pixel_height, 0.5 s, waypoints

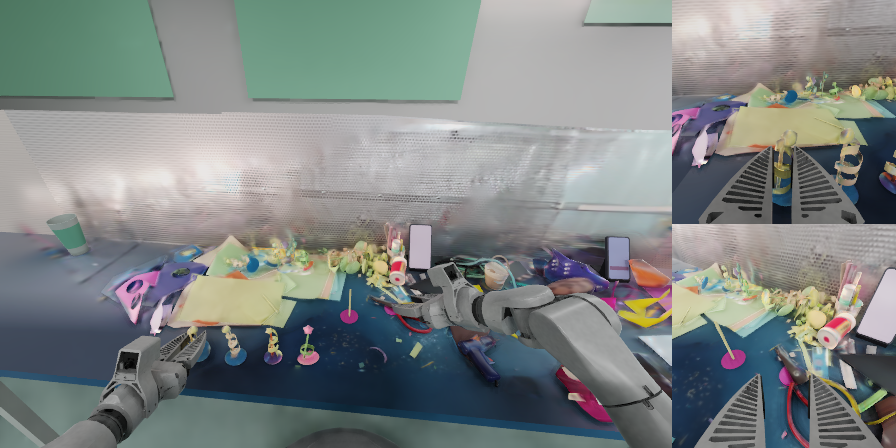R 190 556 529, -38 64 67, 87 0 50, 58. L -338 565 430, 5 37 93, 100 4 -7, 24. Base. Camera 636, 0 50 87, 100 0 0

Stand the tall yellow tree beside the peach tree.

R406304080500500500501 L196343056500500500501 B500500500
